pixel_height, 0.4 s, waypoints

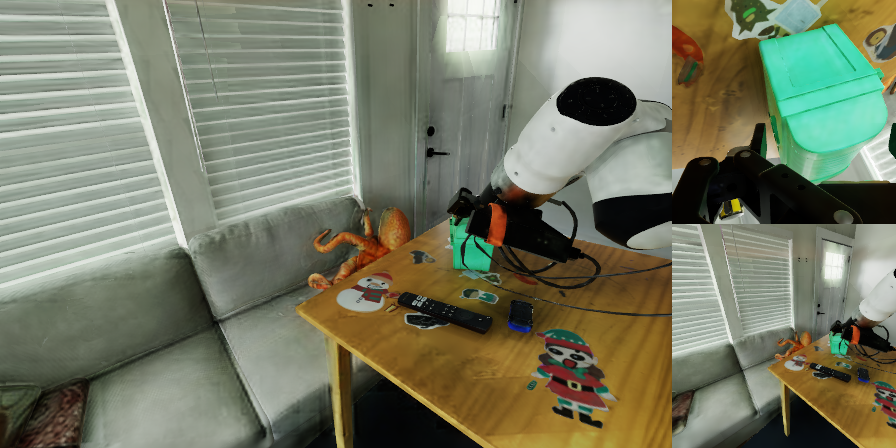R 264 285 603, -4 73 68, -91 -31 28, 87. Camera 374, -3 38 92, 100 9 0

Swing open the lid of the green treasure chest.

R477230085500499500500
